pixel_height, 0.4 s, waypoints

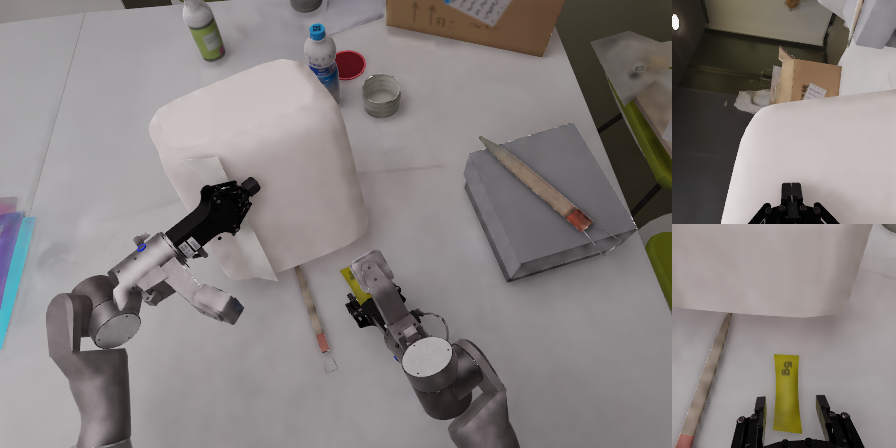R -17 813 269, -36 66 66, 88 0 48, 47. L -172 591 362, 73 1 68, 11 98 -13, 0. Camera 854, -8 89 44, 100 9 0

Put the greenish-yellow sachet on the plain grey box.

R359289013499503500501 L247180267500497499500
